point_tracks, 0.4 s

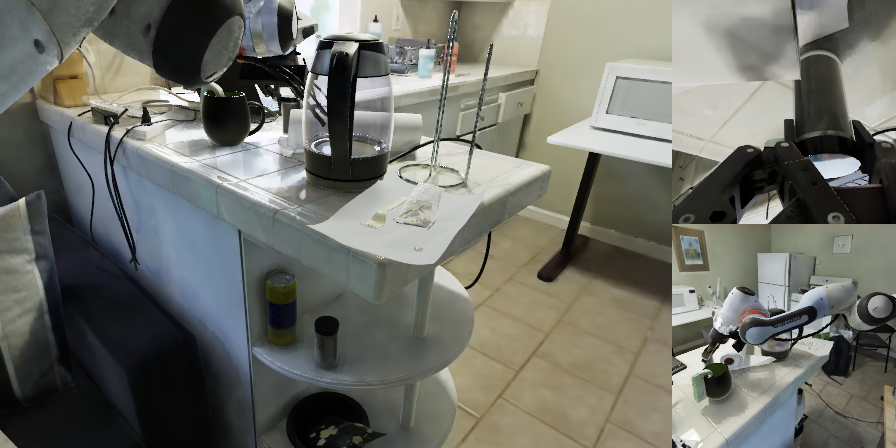R -107 -282 1052, 7 51 86, -99 -9 14, 42. Camera 281, 3 -90 -43
0: (281.8, 63.6, 0.949)
1: (303.6, 105.8, 1.048)
2: (278.0, 104.5, 1.056)

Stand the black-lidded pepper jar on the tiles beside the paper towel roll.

0: (282.0, 65.7, 0.954)
1: (295.7, 106.5, 1.056)
2: (286.5, 105.9, 1.060)
